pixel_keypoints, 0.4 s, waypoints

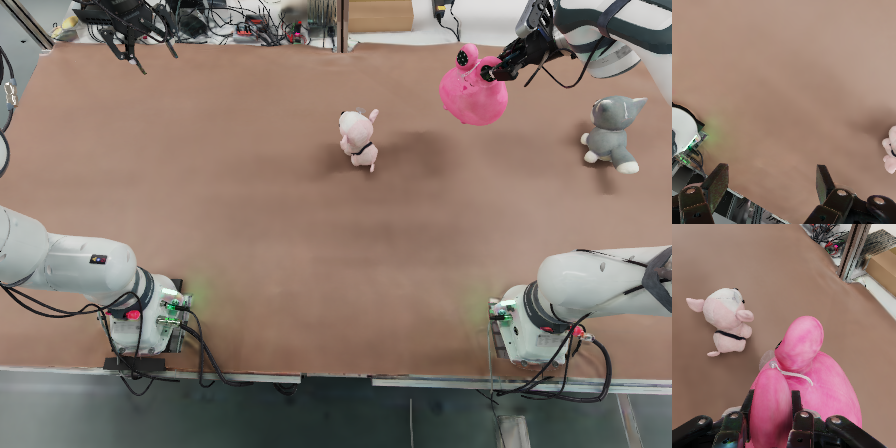R 384 -386 902, -52 4 85, 46 -83 32, 28. L -396 -362 811, 23 64 73, 74 -60 30, 71. Camera 1036, -1 -39 -92

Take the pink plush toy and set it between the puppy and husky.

R735290607688314602690307591 L290173498344244499306275497
